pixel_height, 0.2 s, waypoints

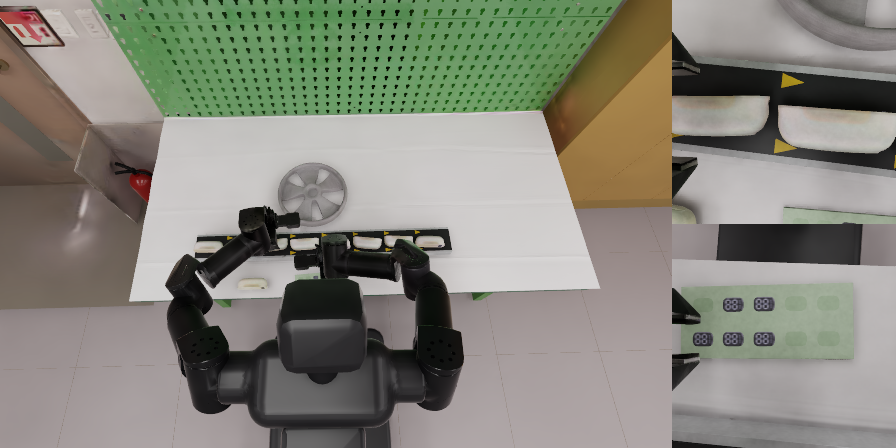R -10 1378 405, 0 100 0, -8 0 100, 20. L -238 1321 512, 3 100 0, 14 0 -99, 63. Camera 1427, 1 92 40, 100 -1 0

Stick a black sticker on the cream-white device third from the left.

R331273048500500500501 L270241106500500500501
